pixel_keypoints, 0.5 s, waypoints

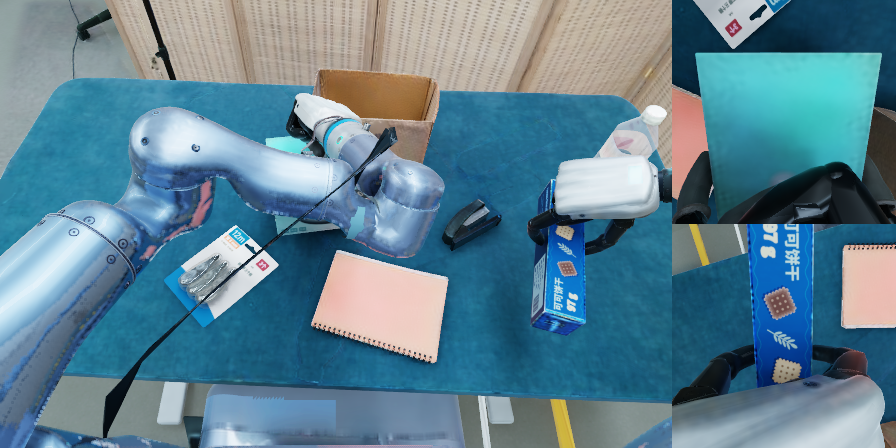R 302 27 593, -6 69 72, -95 -26 16, 40, tips 11 94 115, 2 127 141, -8 83 87, -26 81 81, -40 82 67. L -29 -96 695, -1 56 83, -15 -82 55, 95, tips 20 75 129, 31 159 133, 33 87 88, 41 86 64, 54 83 51. Camera 697, 1 -56 -83

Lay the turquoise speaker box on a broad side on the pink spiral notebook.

R769428500732533505716528495t500500500i500500500 L480319498482385482481437515t500500500
